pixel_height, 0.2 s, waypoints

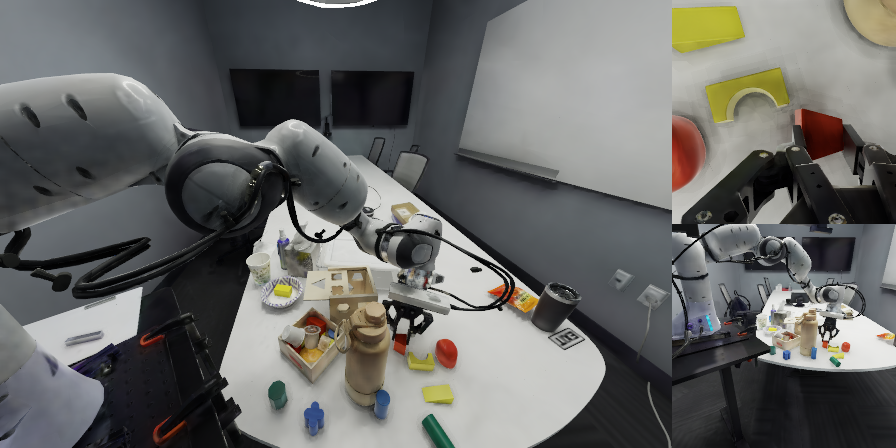R 177 557 388, -17 94 -31, -94 -5 34, 34. Camera 597, 0 45 89, 100 1 0

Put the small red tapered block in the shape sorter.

R401337039500500500466
